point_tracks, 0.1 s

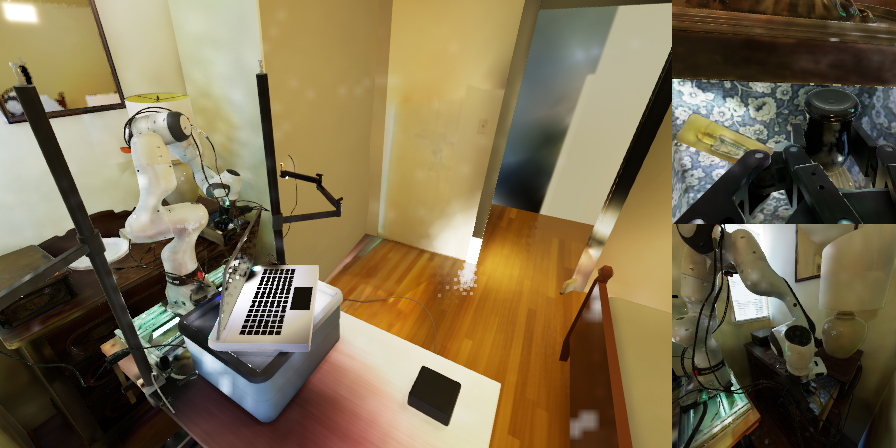R -597 34 1647, -32 81 49, -44 33 -84, 35. Camera 856, 0 -88 -47
0: (226.0, 211.5, 1.588)
1: (226.3, 228.7, 1.670)
2: (218.5, 232.3, 1.623)

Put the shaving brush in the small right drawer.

0: (227.2, 212.5, 1.594)
1: (225.8, 230.7, 1.662)
2: (223.0, 232.1, 1.645)
